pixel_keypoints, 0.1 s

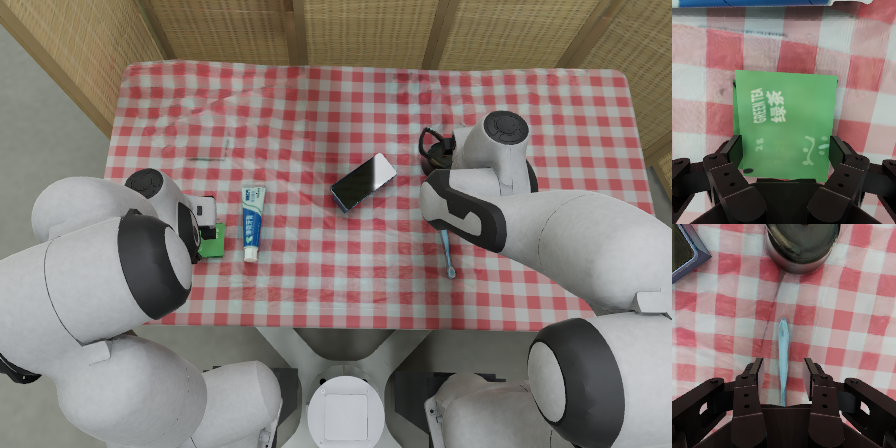R 262 -51 1027, -1 30 95, 100 -9 3, 36. L -336 40 1113, 0 34 94, 9 94 -34, 75. Camera 1092, 0 -30 -95

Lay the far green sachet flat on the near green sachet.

R632434500603468500630464500 L345501499362540507361506493
